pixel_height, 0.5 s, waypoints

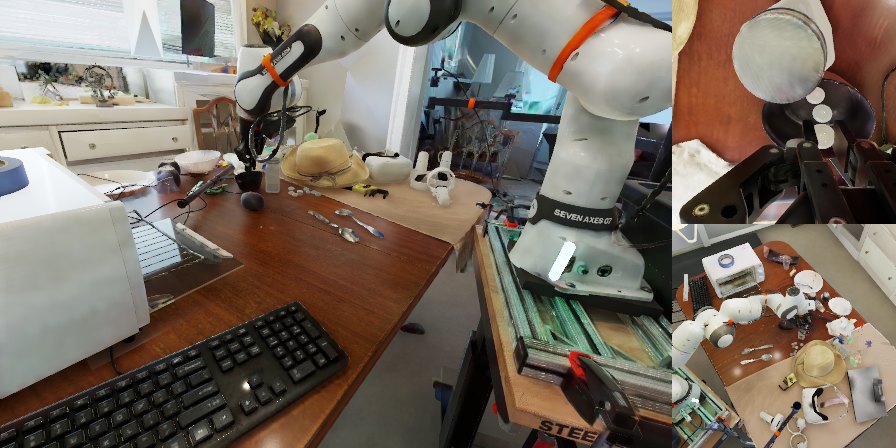R -248 280 998, -13 96 24, -37 18 -91, 19. Camera 356, 3 42 91, 100 -8 0

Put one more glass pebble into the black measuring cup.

R252162088501496498481
